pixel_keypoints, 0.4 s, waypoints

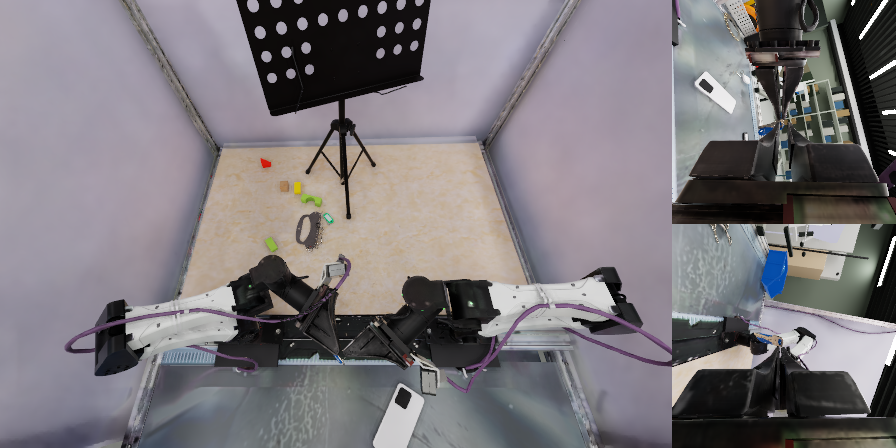R 32 255 535, -71 70 -7, -19 -28 -94, 3. L 0 242 542, 81 48 -32, -20 -29 -94, 10. Camera 860, -4 -48 -87

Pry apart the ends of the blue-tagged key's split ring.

R557630534515691504515694514 L454625459500682507500679497
